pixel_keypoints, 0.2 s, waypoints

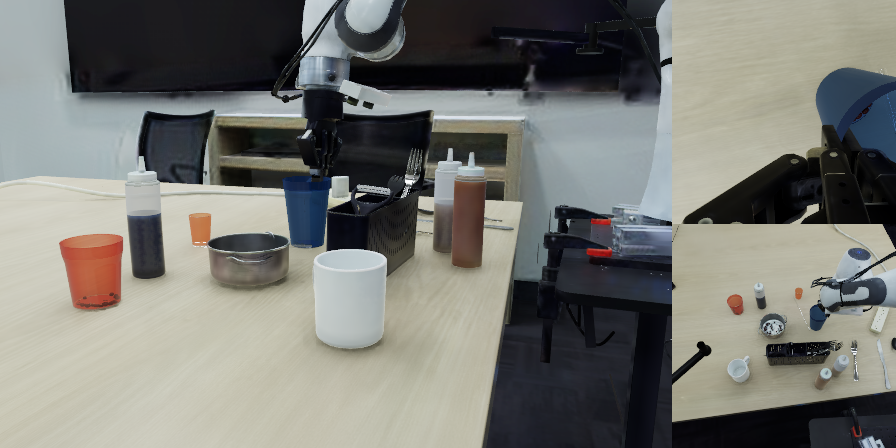R -31 -73 1060, -5 99 12, -46 8 -88, 5. Camera 257, 0 -98 -21

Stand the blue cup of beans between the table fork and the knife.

R494306504493406501488407506
